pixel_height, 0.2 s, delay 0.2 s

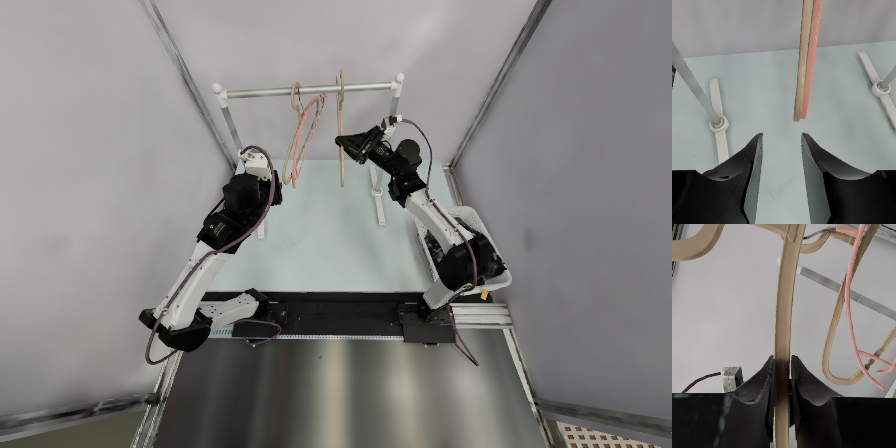R 11 474 558, -78 -27 56, -4 92 39, 11. L -187 554 465, 11 26 96, 99 -1 -11, 31. Camera 950, -1 86 51, 100 1 0

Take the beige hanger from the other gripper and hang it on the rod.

R339141456491499496489 L277182399498511501501
